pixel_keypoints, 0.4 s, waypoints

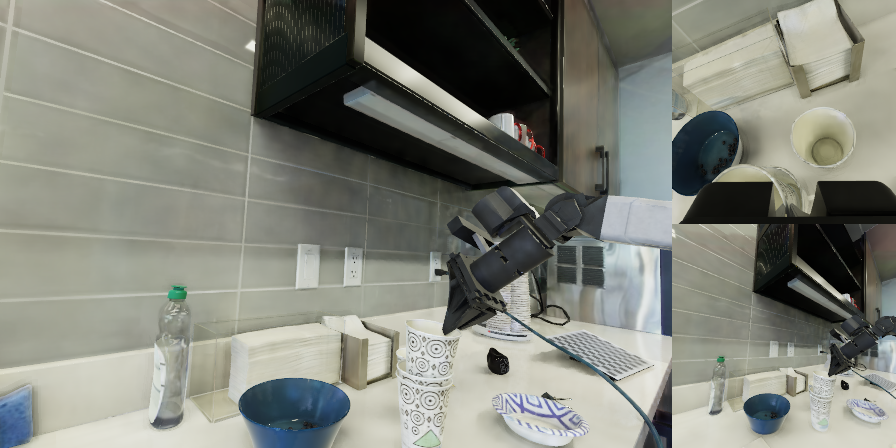R 188 174 540, -58 64 51, 81 38 45, 3. Camera 311, 6 -100 7

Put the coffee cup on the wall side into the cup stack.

R664632522603689512610693507
